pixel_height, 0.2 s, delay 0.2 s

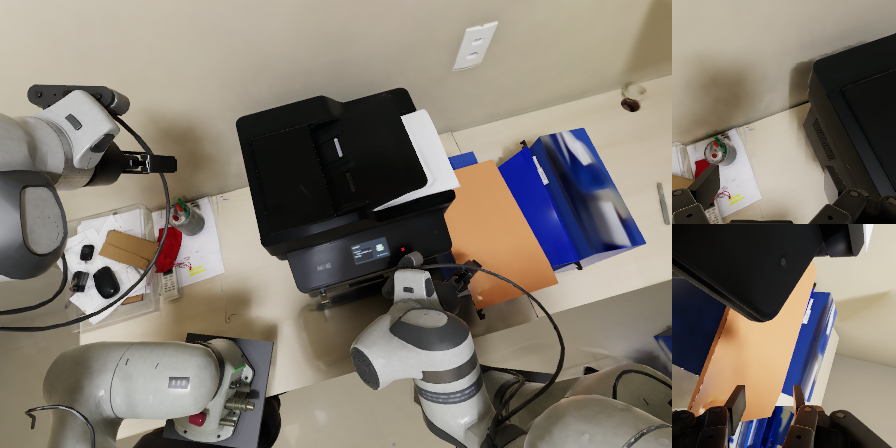R 245 743 164, 67 51 54, 32 -85 41, 44. L -361 527 322, 8 88 48, 99 -3 -11, 88. Camera 1114, -5 93 35, 100 5 0

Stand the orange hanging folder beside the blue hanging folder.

R454279312529481498500 L152163587500500500501
